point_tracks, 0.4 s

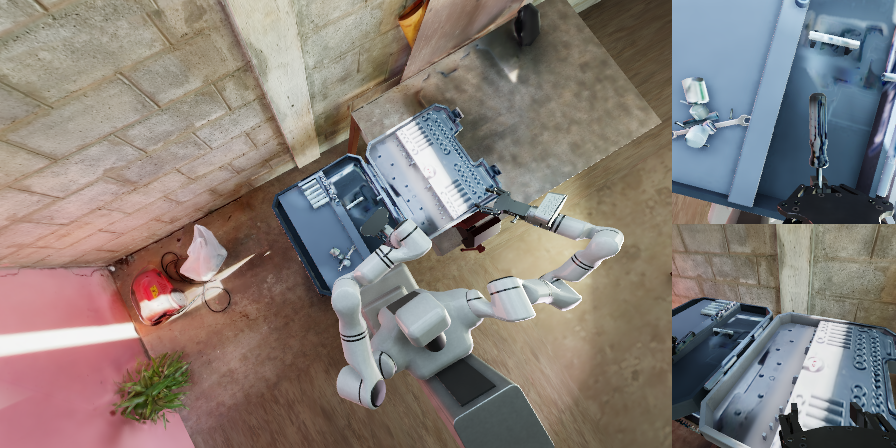R 502 -88 937, -66 -40 64, 60 -79 12, 62. L 182 67 996, 1 12 99, 69 -72 8, 5. Camera 1086, 0 -12 -99
0: (522.7, 211.2, 0.860)
1: (477.7, 207.6, 0.932)
2: (490.6, 188.7, 0.942)
10: (393.2, 240.5, 0.877)
11: (388.9, 240.1, 0.997)
12: (384.3, 245.1, 0.995)

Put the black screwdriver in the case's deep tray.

10: (404.8, 235.7, 0.907)
11: (398.9, 236.5, 1.027)
12: (394.9, 239.9, 1.025)
